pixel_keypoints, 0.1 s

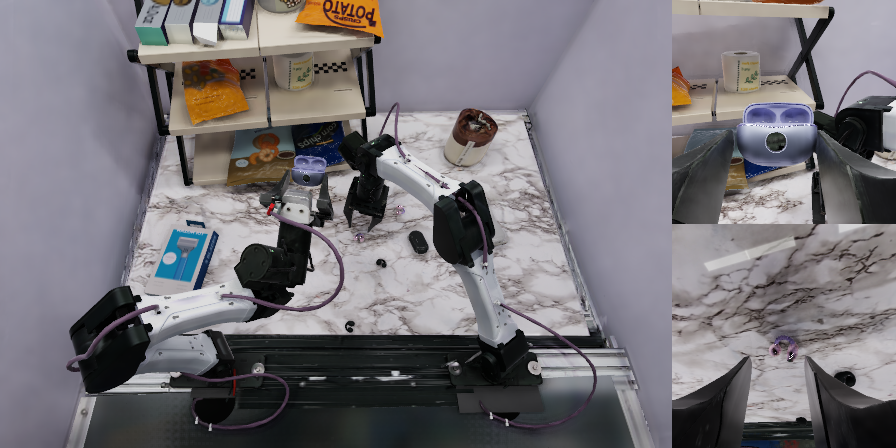R 66 -3 1065, -5 48 88, 97 24 -7, 43. L -54 -86 769, 13 -98 14, 99 11 -10, 63. Camera 959, 1 -50 -86

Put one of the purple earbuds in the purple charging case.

R528463494515498496535504493 L459535512480444520459440512
